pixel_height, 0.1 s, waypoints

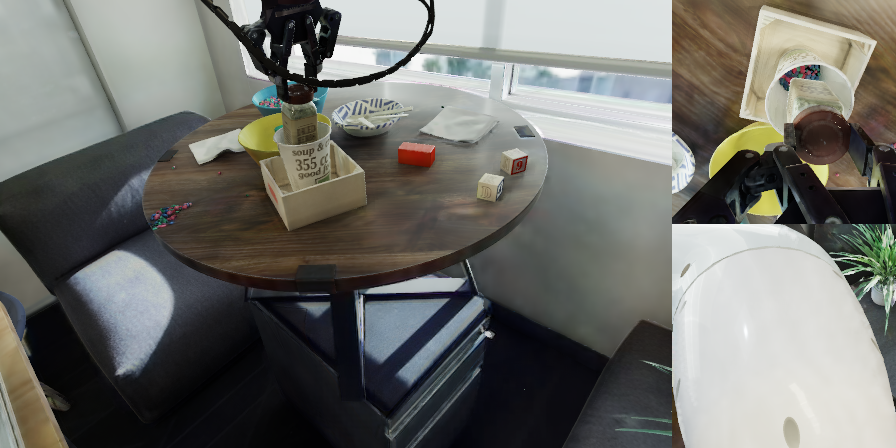R -75 181 573, -11 99 11, -80 -2 -60, 44. Camera 366, -7 59 80, 99 11 0

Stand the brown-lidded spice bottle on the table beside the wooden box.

R294043246497503500459
